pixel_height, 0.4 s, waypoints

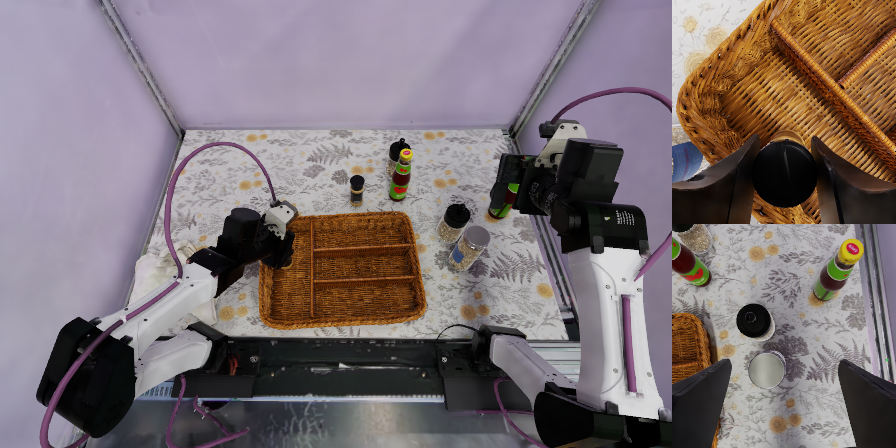R 350 551 390, 9 59 80, 99 0 -11, 85. L -142 761 381, 50 63 60, 77 1 -64, 39. Camera 855, -2 86 50, 100 2 0

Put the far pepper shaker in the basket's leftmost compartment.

R518192304500500500500 L285246096500500500515
